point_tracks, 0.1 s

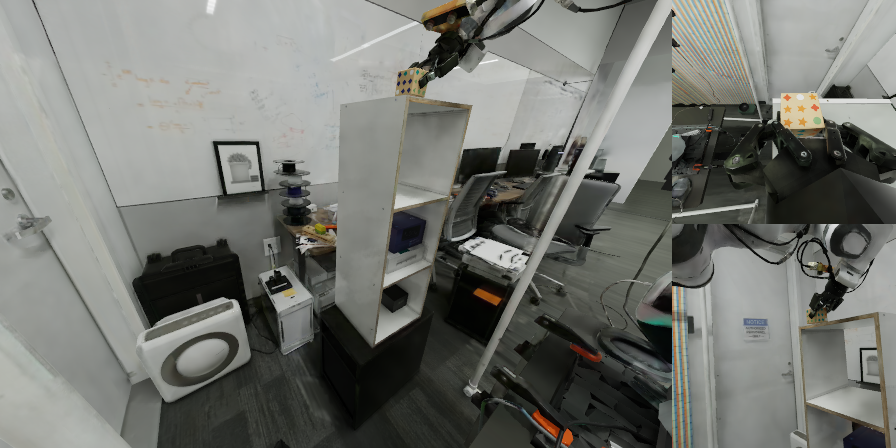R 205 -376 572, -70 70 -12, -52 -39 76, 59. Camera 216, 3 -91 -40
0: (440.9, 57.1, 0.586)
1: (424.3, 82.6, 0.542)
2: (401.2, 85.8, 0.602)

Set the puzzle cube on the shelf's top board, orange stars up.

0: (438.5, 59.1, 0.588)
1: (416.1, 85.4, 0.558)
2: (404.9, 87.5, 0.588)
